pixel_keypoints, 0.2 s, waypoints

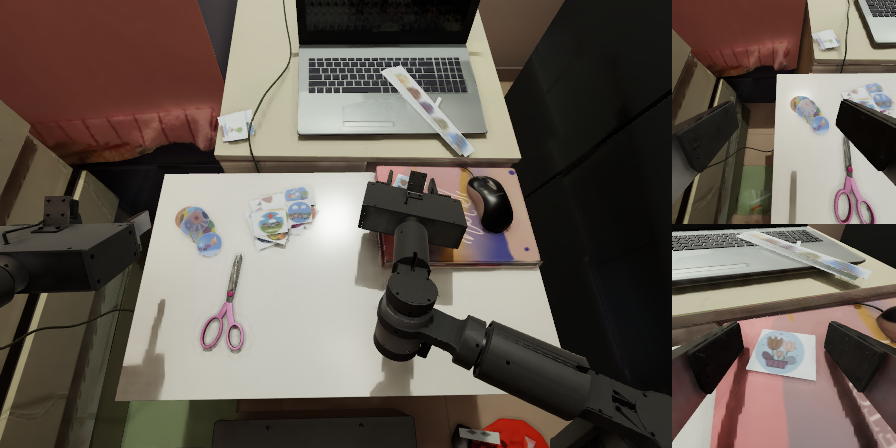R 141 -78 644, 18 -52 83, 97 21 -8, 70. L -315 -2 471, -4 -31 95, 100 -3 3, 86. Camera 599, 2 -41 -91

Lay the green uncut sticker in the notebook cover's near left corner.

R576480474550424478601440477 L208549508314497507236500506
